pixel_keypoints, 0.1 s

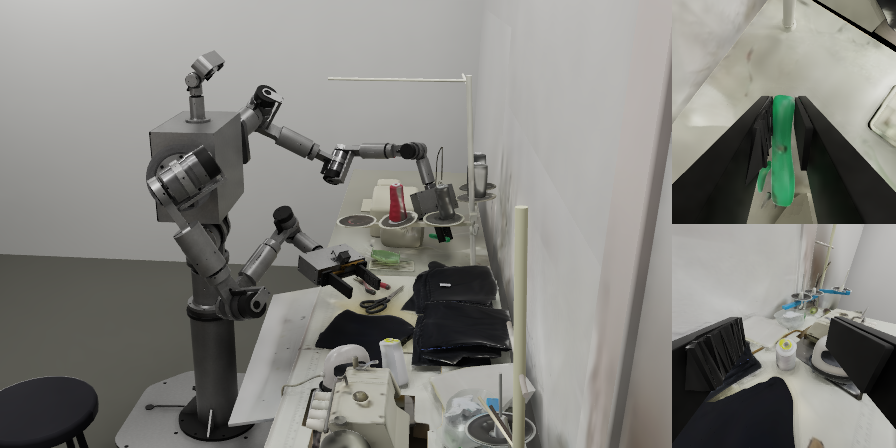R 60 146 1635, 59 40 -70, -80 18 -57, 72. L 353 42 2265, 28 96 -5, -86 23 -45, 18. Camera 884, 0 -94 -34

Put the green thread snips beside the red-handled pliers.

R496559500540587499511599501 L593456506606507502610503497
